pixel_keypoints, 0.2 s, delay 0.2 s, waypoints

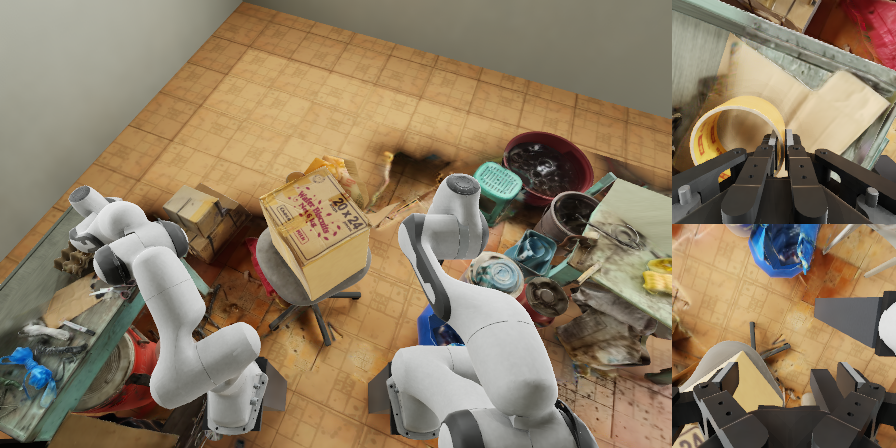R 263 82 1054, -1 51 86, 0 86 -51, 85. L -826 62 1464, -1 48 87, 100 3 0, 6. Camera 1388, 2 -48 -88

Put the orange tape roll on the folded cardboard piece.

L280503509302524509288523509
